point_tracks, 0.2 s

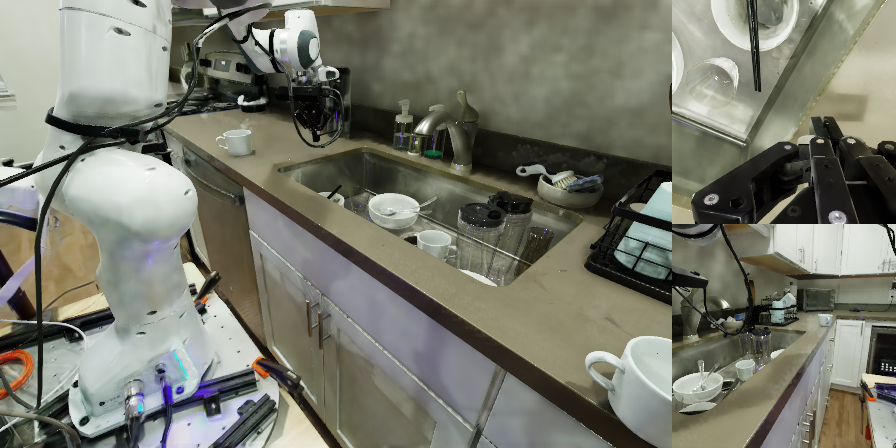R -63 -278 1044, 10 79 61, -92 -17 36, 5. Camera 349, 0 -87 -50
0: (311.1, 99.5, 0.971)
1: (319.9, 137.9, 1.040)
2: (313.0, 137.3, 1.049)

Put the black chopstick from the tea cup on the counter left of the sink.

0: (309.9, 99.3, 1.001)
1: (316.2, 135.7, 1.078)
2: (310.3, 135.5, 1.081)
